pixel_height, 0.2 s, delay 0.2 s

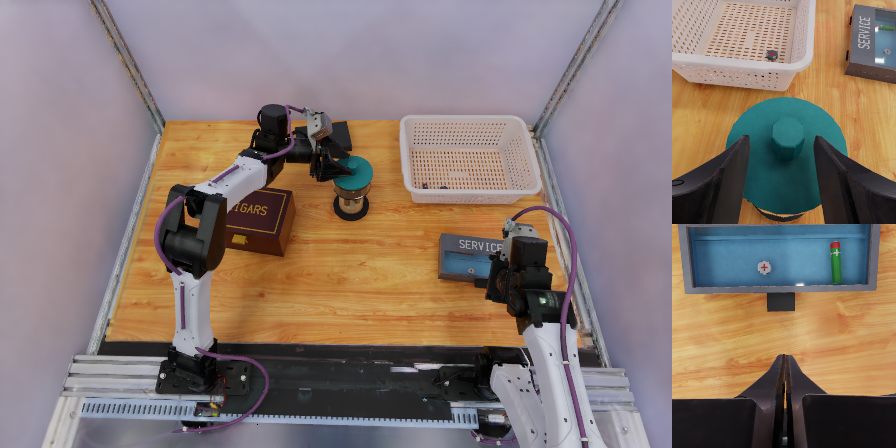R 330 855 347, 10 77 62, 99 0 -16, 0. L 13 789 630, 98 16 8, 8 -2 -100, 48. Camera 976, -1 86 50, 100 2 0

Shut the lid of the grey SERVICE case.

R495284121500500500500 L327160221501502499501
